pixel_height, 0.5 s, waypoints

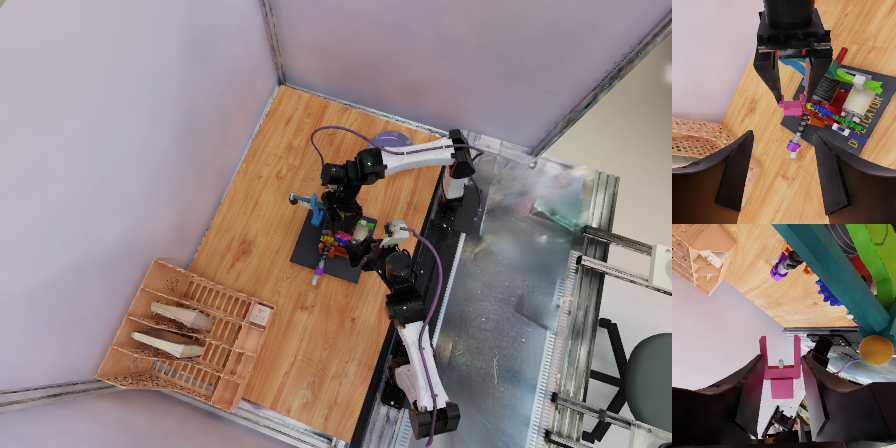R 10 1130 339, -35 78 -52, 83 51 22, 39. L 60 1055 272, -46 38 80, 81 56 19, 57. Camera 1349, 0 95 30, 100 0 0

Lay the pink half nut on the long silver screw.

R339231241491497503461 L358245293500500500499
